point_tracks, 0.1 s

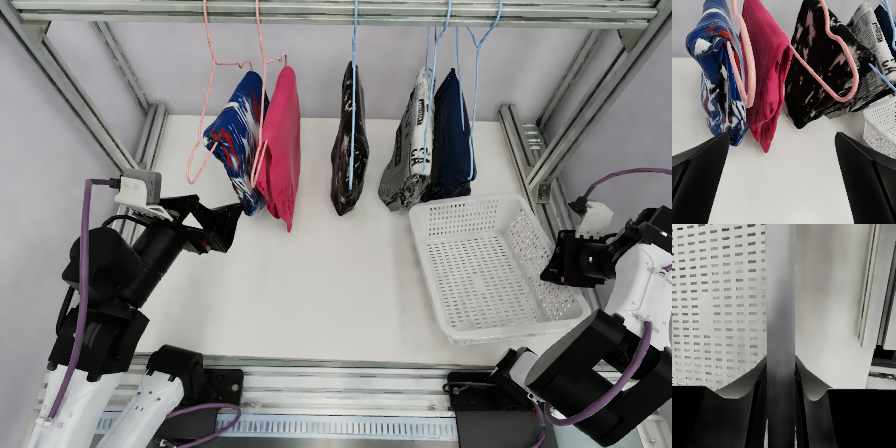R 427 99 783, -18 1 98, 98 8 17, 16. L -200 -33 635, 37 -78 50, 90 17 -40, 86. Camera 859, -1 -51 -86
0: (600.9, 281.9, 0.664)
1: (542.3, 273.3, 0.779)
2: (558.2, 274.3, 0.786)
10: (168.6, 265.6, 0.575)
11: (238.4, 208.8, 0.614)
12: (187.3, 198.8, 0.656)

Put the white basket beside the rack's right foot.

0: (613.6, 285.6, 0.666)
1: (553.0, 275.2, 0.779)
2: (561.2, 275.8, 0.784)
10: (168.6, 265.5, 0.575)
11: (238.4, 208.7, 0.614)
12: (187.2, 198.7, 0.656)
